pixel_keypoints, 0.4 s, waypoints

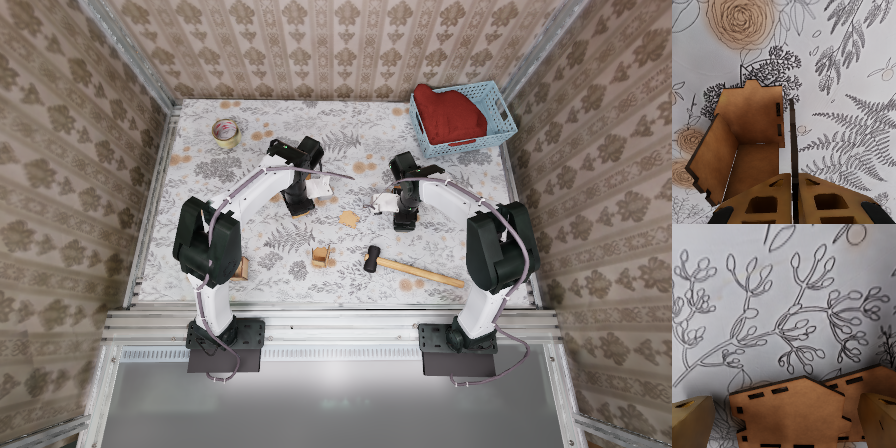R 197 -31 897, 0 27 96, 3 -96 27, 71. L -106 -45 842, -3 37 93, 40 86 -32, 2. Camera 850, 1 -33 -94

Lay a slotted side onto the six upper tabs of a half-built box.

R573464501564508499564462502 L459445504465477507463471503
